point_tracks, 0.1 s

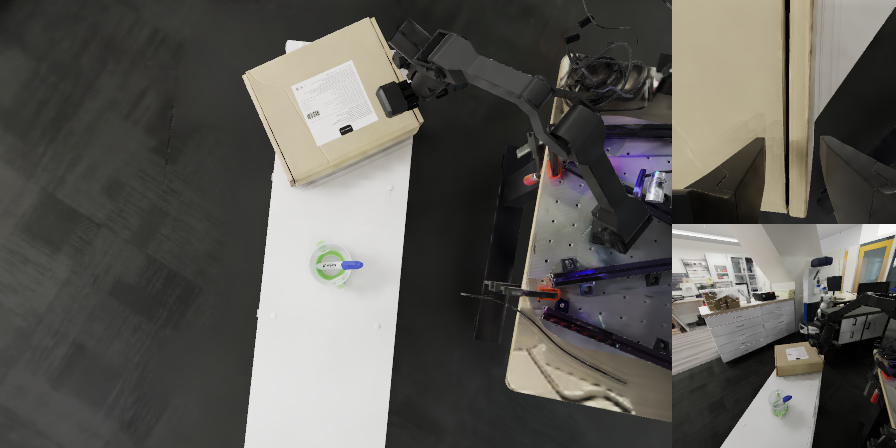R 158 -254 1446, -19 16 97, 89 -39 24, 25. Camera 1530, 0 -7 -100
0: (432.2, 78.2, 1.330)
1: (403.9, 103.4, 1.441)
2: (423.0, 95.6, 1.451)

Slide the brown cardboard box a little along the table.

0: (431.8, 78.9, 1.335)
1: (403.6, 104.0, 1.446)
2: (422.8, 96.2, 1.456)
